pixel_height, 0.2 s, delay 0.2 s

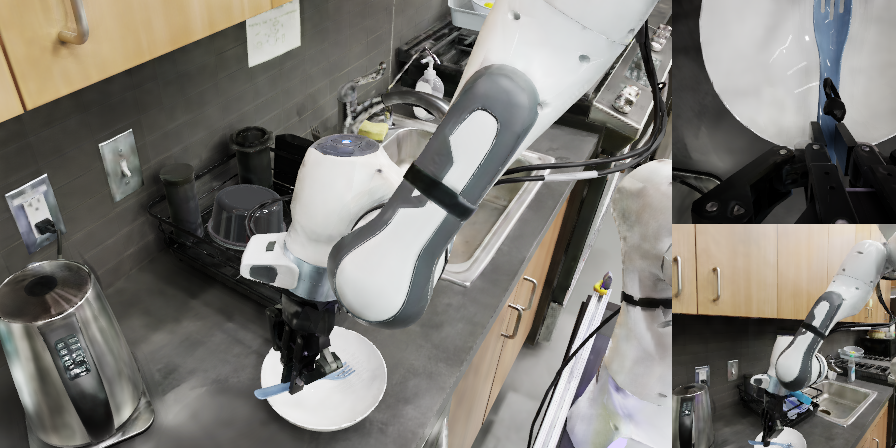R -57 625 488, -19 98 -10, 63 5 -78, 15. Camera 726, 0 60 80, 100 0 0

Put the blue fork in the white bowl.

R292390082500500500485
